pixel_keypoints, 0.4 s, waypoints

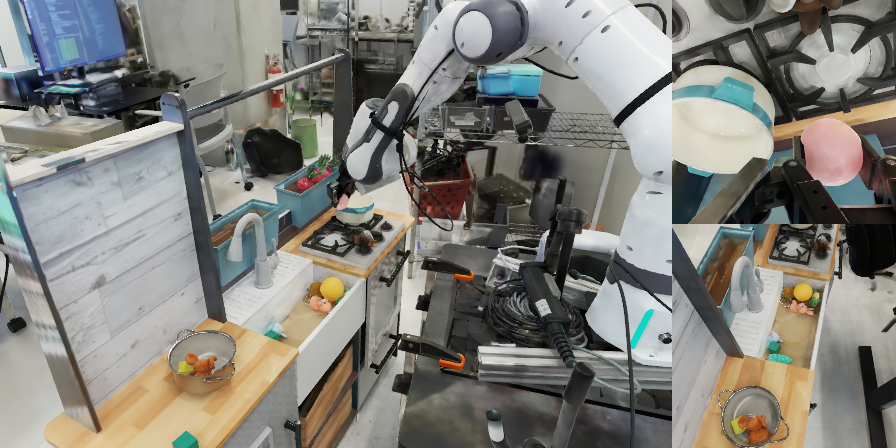R 13 -65 1359, -25 61 75, -75 37 -55, 39. Camera 715, 0 -89 -47

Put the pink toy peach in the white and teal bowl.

R529409575518448563514450580
